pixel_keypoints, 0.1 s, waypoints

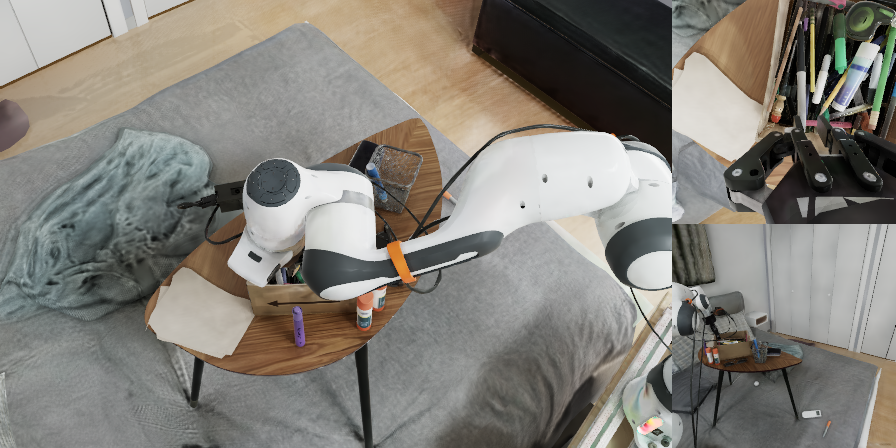R -97 82 1133, -6 39 92, 97 -20 15, 25. Camera 1054, 0 -61 -79

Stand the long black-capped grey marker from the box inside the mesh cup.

R441529505428568505456560505
